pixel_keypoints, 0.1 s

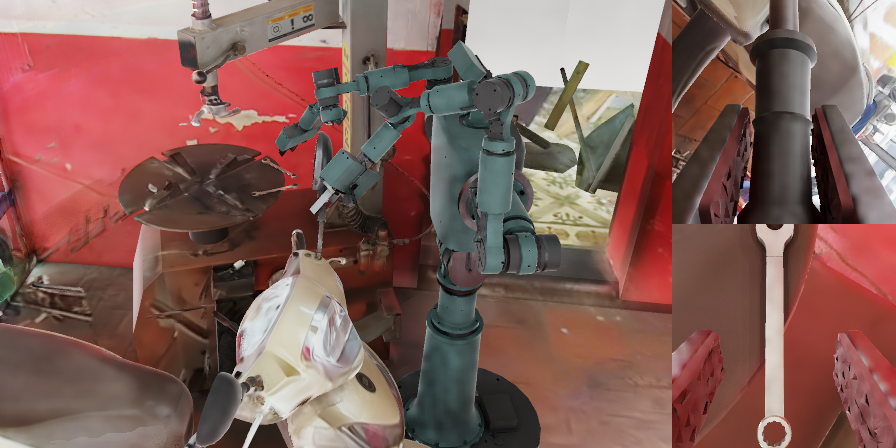R -164 -249 2570, -41 44 80, 71 -40 58, 36. L -37 -33 1703, -67 72 21, -45 -16 -88, 19. Camera 1334, 0 -83 -56

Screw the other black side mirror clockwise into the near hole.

R465363500448394501457388499 L522422497483477505489479495
